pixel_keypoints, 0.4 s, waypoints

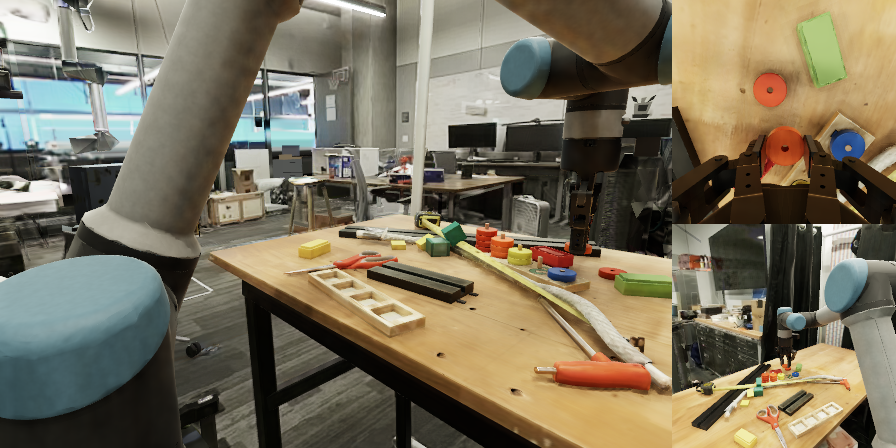R 386 23 608, 1 98 21, -59 17 -79, 33. Camera 218, -2 -98 -21

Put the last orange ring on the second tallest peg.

R739384511732496488729499534
